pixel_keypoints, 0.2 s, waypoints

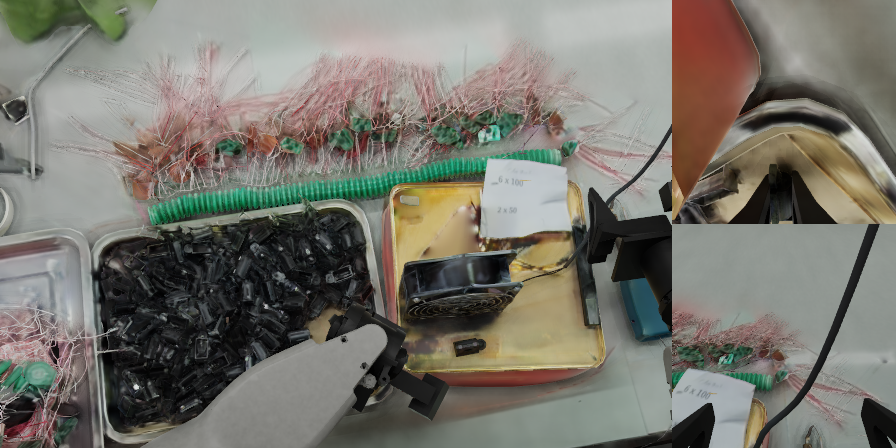R 325 -34 913, -13 -74 66, 99 -14 4, 90. L 20 164 1004, -4 22 97, -48 85 -22, 12. Camera 1022, 0 -33 -94

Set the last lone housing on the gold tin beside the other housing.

R841581498750461498844441498 L523692490511719492522689491
